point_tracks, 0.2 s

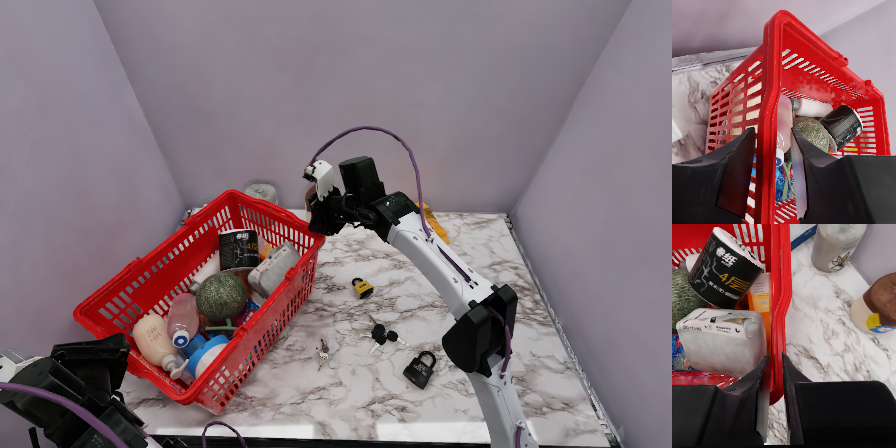R -55 -3 792, -76 1 66, 52 -61 60, 11. L -404 220 596, -56 -29 78, 36 -93 -8, 32. Camera 826, 1 -70 -72
0: (352.7, 221.9, 0.713)
1: (309.2, 226.6, 0.782)
2: (316.6, 218.6, 0.801)
10: (113.5, 392.0, 0.503)
11: (115.2, 333.4, 0.594)
12: (106.2, 359.7, 0.598)

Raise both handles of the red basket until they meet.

0: (349.5, 218.4, 0.690)
1: (308.0, 221.2, 0.767)
2: (314.6, 212.5, 0.780)
10: (108.1, 384.0, 0.488)
11: (110.2, 326.2, 0.580)
12: (100.9, 353.2, 0.583)
